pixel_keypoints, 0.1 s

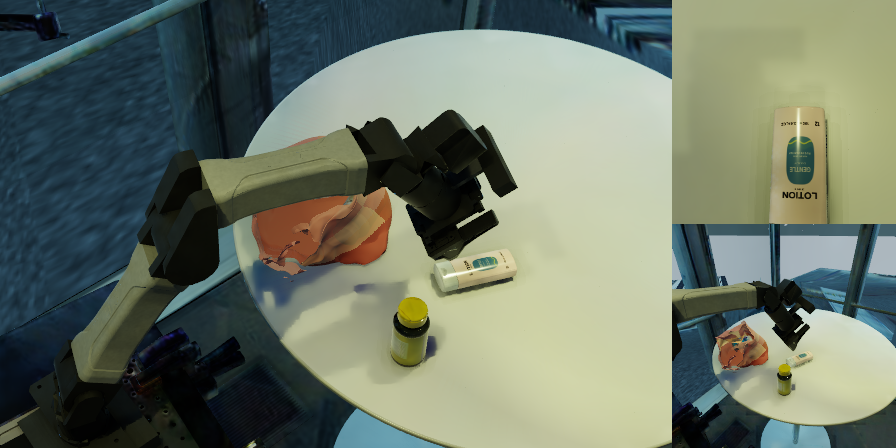R 148 18 1268, 52 30 80, 29 81 -50, 61. Camera 1093, 1 -65 -76

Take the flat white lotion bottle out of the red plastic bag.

R564473493595477493616548493
